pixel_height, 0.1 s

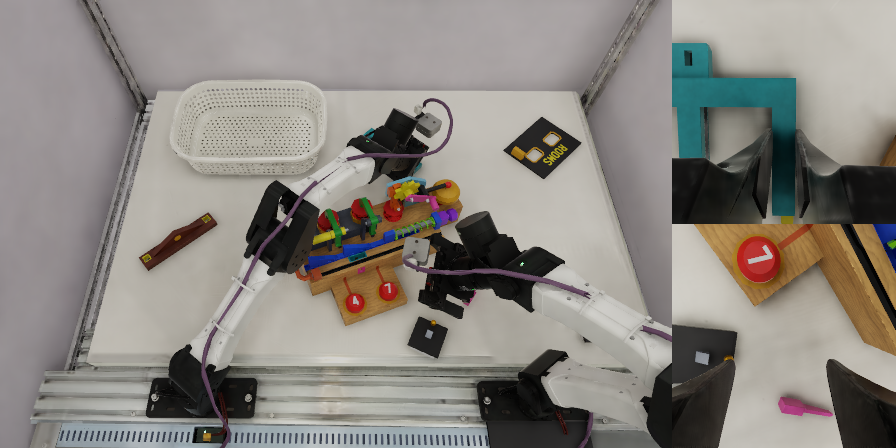R 182 874 374, -56 79 27, 25 -15 96, 77. L 159 938 688, 50 70 51, 72 -1 -70, 18. Camera 958, -1 86 50, 100 1 0

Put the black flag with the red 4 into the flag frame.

R438302088501453475510 L408172022500500500486
